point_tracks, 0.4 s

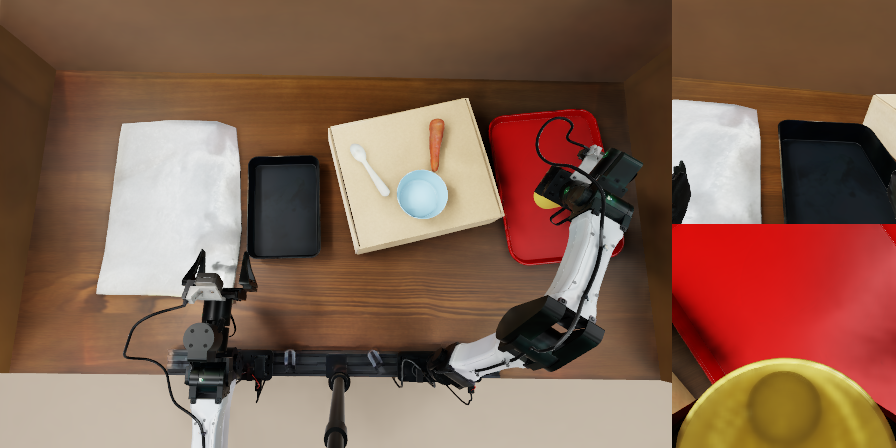R 507 -82 914, 23 -23 95, 87 48 -9, 74. L -241 72 874, 5 -96 26, 99 2 -12, 95. Camera 1056, 0 -18 -98
0: (579.4, 196.7, 0.801)
1: (542.1, 178.0, 0.919)
2: (580.5, 197.5, 0.910)
10: (217.0, 314.3, 0.843)
11: (249.7, 258.0, 0.867)
12: (198.6, 256.6, 0.881)

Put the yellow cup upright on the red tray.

0: (603.9, 198.8, 0.819)
1: (570.5, 180.2, 0.936)
2: (602.4, 200.6, 0.927)
10: (217.0, 314.3, 0.843)
11: (249.6, 258.0, 0.867)
12: (198.5, 256.6, 0.881)
